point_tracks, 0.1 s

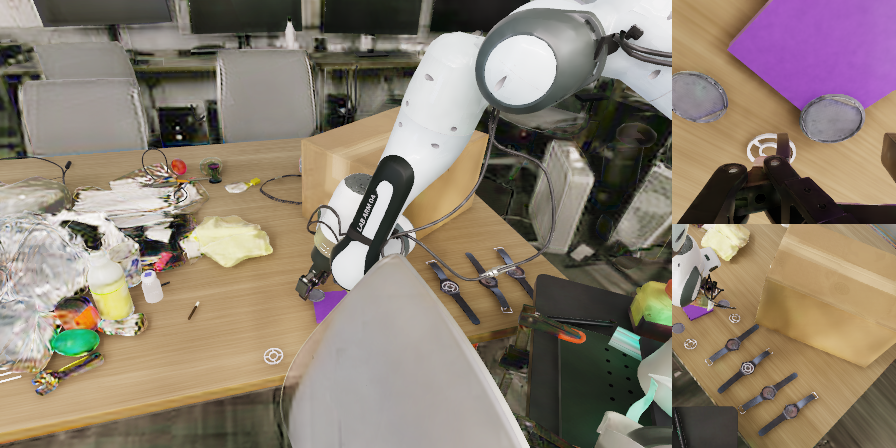R -56 150 981, -33 65 69, -57 44 -69, 59. Camera 700, 3 -83 -55
0: (328.3, 257.5, 0.898)
1: (322.1, 279.1, 1.008)
2: (301.5, 297.5, 0.954)

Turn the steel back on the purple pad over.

0: (338.4, 264.3, 0.892)
1: (324.5, 278.8, 1.005)
2: (303.7, 297.0, 0.951)
